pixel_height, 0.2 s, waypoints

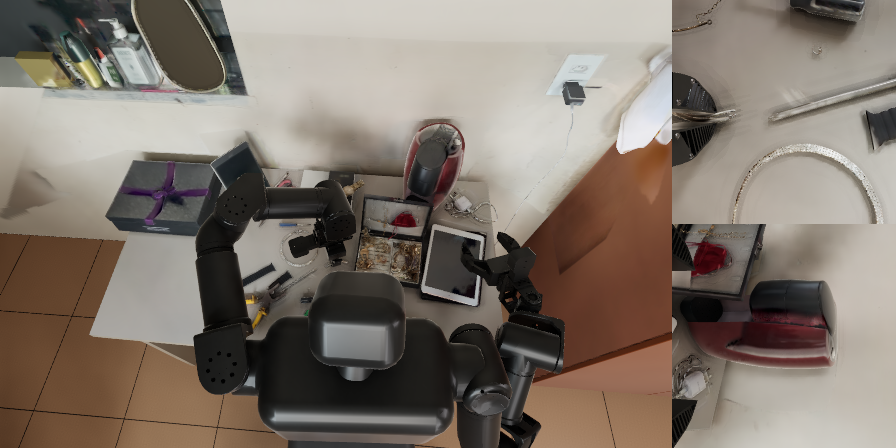R 356 947 481, -25 27 93, 96 -1 26, 94. L -34 1157 503, 0 100 -1, -30 0 95, 7. Camera 1174, -2 88 48, 100 2 0

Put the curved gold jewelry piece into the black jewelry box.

L336257047501500500493
